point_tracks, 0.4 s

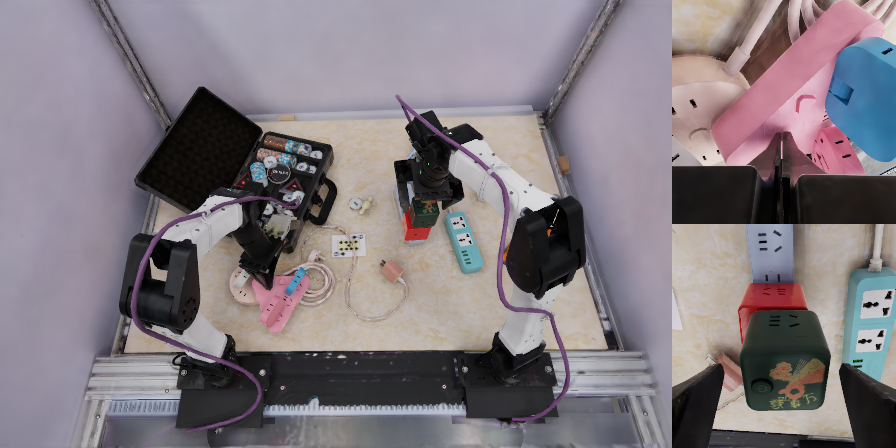R 206 -46 981, 0 24 97, 100 -10 2, 87. L -155 136 978, 32 61 72, 82 20 -54, 0. Camera 982, -4 -49 -87
0: (436.1, 187.5, 0.865)
1: (401.5, 206.5, 0.980)
2: (447.1, 202.1, 0.983)
10: (244.4, 253.6, 0.892)
11: (272.4, 283.9, 0.972)
12: (266.1, 281.5, 0.983)

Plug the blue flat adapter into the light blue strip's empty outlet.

0: (426.0, 184.3, 0.826)
1: (393.2, 203.3, 0.942)
2: (436.7, 202.1, 0.943)
10: (245.5, 254.9, 0.900)
11: (273.2, 284.7, 0.981)
12: (267.1, 282.2, 0.992)
